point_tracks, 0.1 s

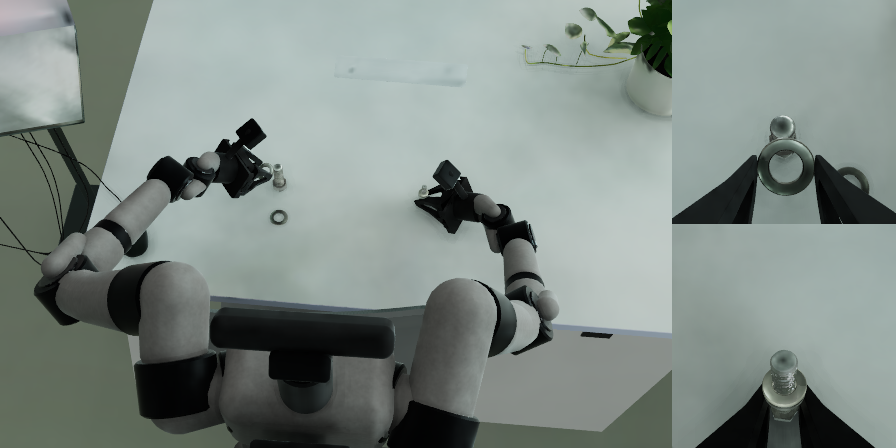R 178 -49 1526, -77 -14 62, 50 -75 44, 17. L -147 -106 1472, 63 -1 77, 54 72 -43, 36. Camera 1297, 0 -51 -86
0: (473.8, 207.3, 1.451)
1: (418.2, 206.7, 1.518)
2: (426.2, 193.4, 1.534)
10: (216.0, 167.7, 1.379)
11: (268.9, 180.3, 1.460)
12: (254.8, 160.8, 1.484)

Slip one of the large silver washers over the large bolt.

0: (473.8, 207.3, 1.451)
1: (420.0, 203.5, 1.522)
2: (424.4, 196.4, 1.530)
10: (217.4, 165.6, 1.380)
11: (269.7, 177.3, 1.462)
12: (257.0, 159.5, 1.483)
